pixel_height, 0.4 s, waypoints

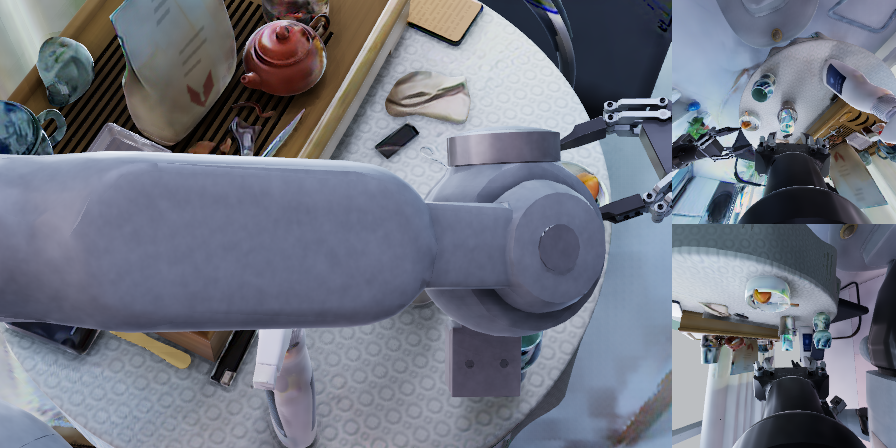R 215 698 416, -94 22 -25, 25 0 -97, 73. L 87 665 353, -2 87 50, -100 0 -3, 58. Camera 841, 1 88 47, 100 -1 0

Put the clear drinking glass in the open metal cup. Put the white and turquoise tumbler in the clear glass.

R567183143500500500501 L438223199500501500501
